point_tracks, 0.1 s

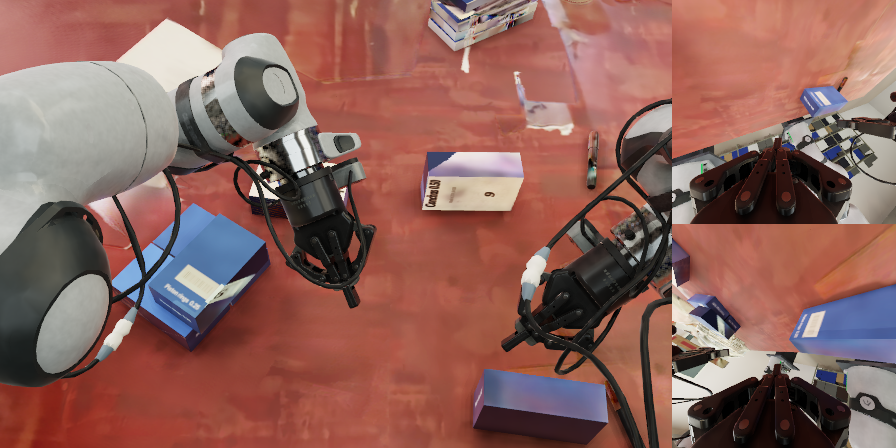R 222 150 854, -75 61 27, 62 79 -4, 0. L 21 96 885, 38 92 9, 90 -34 -27, 0. Camera 953, 0 -58 -82
0: (591.7, 287.1, 0.822)
1: (506.1, 335.9, 0.855)
2: (516.0, 348.4, 0.854)
10: (317.1, 213.3, 0.874)
11: (359.3, 295.0, 0.883)
12: (345.2, 299.9, 0.888)

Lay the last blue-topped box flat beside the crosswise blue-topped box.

0: (625.2, 294.2, 0.825)
1: (542.2, 348.7, 0.849)
2: (553.0, 360.8, 0.849)
10: (346.2, 229.9, 0.870)
11: (391.6, 310.8, 0.875)
12: (377.6, 316.4, 0.879)
